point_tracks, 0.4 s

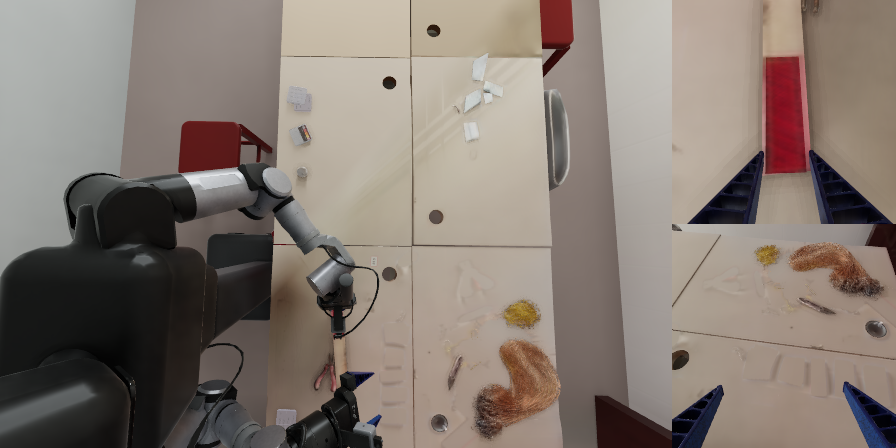R 98 437 643, 80 -8 59, 16 98 -9, 103. L 4 295 875, 4 65 76, -100 6 1, 41. Camera 914, 0 -8 -100
0: (337.1, 421.7, 0.572)
1: (370.5, 371.0, 0.648)
2: (379.1, 421.6, 0.637)
10: (335.5, 294.1, 0.784)
11: (328.3, 309.9, 0.875)
12: (345.9, 308.9, 0.874)

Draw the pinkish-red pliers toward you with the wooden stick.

10: (333.6, 294.2, 0.782)
11: (329.4, 309.9, 0.873)
12: (341.0, 309.2, 0.873)
